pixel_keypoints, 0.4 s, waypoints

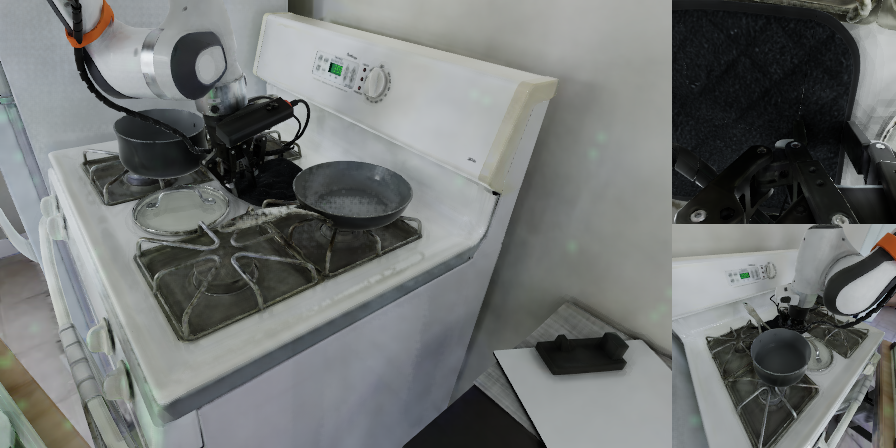R -183 -75 828, 8 76 64, -70 50 -51, 35. Camera 420, 6 -84 -55

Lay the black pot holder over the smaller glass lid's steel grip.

R402358513426432510407447514
